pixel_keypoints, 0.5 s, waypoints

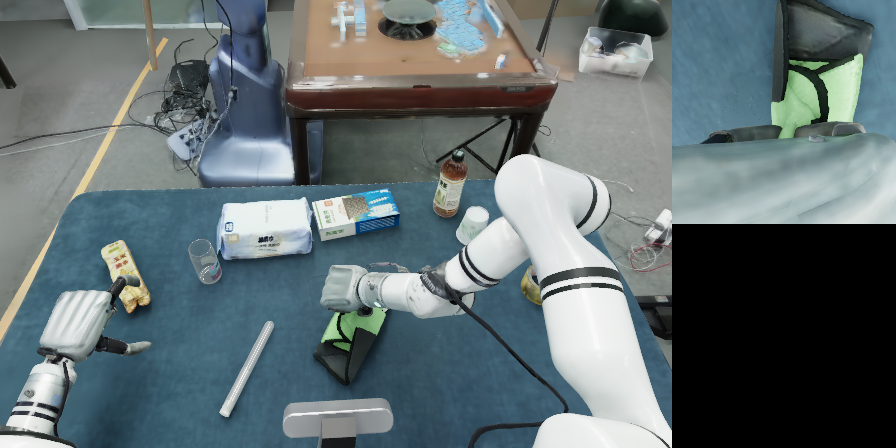R 46 179 908, 34 62 70, -86 -10 50, 0, tips 0 106 109, -12 115 137, -19 82 91, -37 86 78, -52 84 64. L -355 160 785, 36 12 93, -25 -94 22, 94, tips -40 68 141, -42 151 157, -7 82 92, 3 93 75, 22 93 73. Camera 910, -1 -65 -76

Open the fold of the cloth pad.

R505584496530633495518629498t500500500i500500500
